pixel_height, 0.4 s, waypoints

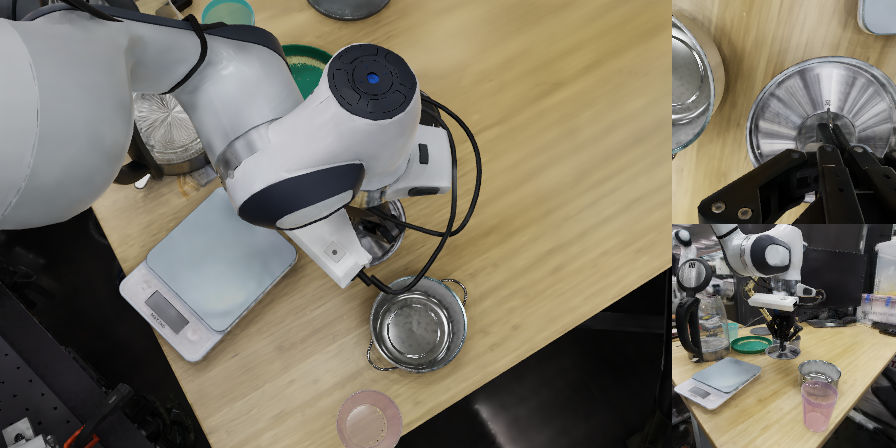R 25 782 276, 0 100 1, -70 -1 71, 4. Camera 861, 0 94 33, 100 0 0

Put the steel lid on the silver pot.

R394278106498500505496
